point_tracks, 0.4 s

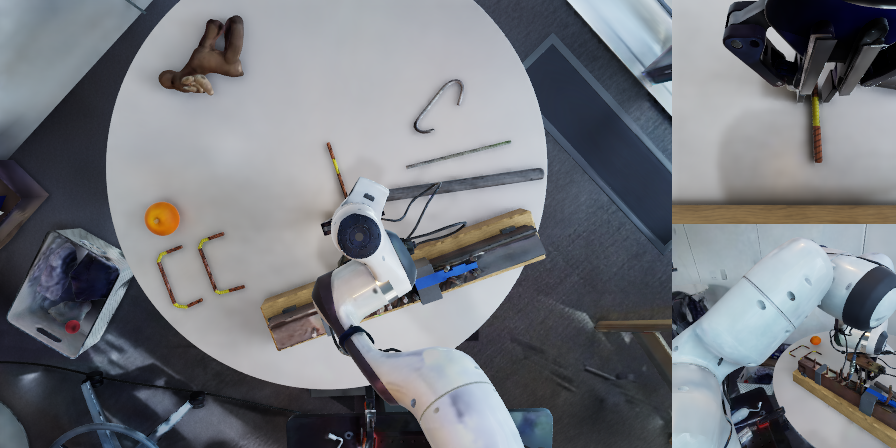R 35 -18 1092, 0 -11 99, 94 -32 -4, 27. Camera 1100, -1 13 -99
0: (353.3, 221.7, 0.973)
1: (341.8, 219.4, 1.093)
2: (361.4, 212.7, 1.092)

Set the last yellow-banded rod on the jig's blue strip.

0: (354.0, 224.2, 0.972)
1: (343.0, 220.7, 1.093)
2: (362.7, 214.1, 1.090)
